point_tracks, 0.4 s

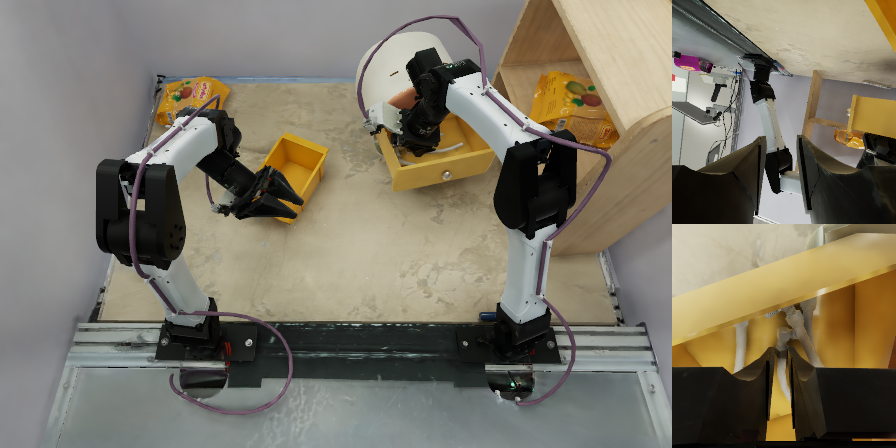R 182 -171 944, -27 31 91, 2 -95 32, 14. L -88 -31 818, 69 58 43, 27 -76 59, 33. Camera 879, -1 -46 -89
0: (442.0, 121.0, 0.835)
1: (415.9, 155.6, 0.939)
2: (415.3, 142.5, 0.950)
10: (243.6, 169.9, 0.767)
11: (295.8, 198.8, 0.834)
12: (286.8, 218.4, 0.803)

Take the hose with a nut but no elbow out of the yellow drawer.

0: (443.9, 119.9, 0.832)
1: (415.3, 154.1, 0.934)
2: (414.7, 146.6, 0.941)
10: (243.5, 169.9, 0.767)
11: (295.7, 198.8, 0.834)
12: (286.8, 218.4, 0.803)
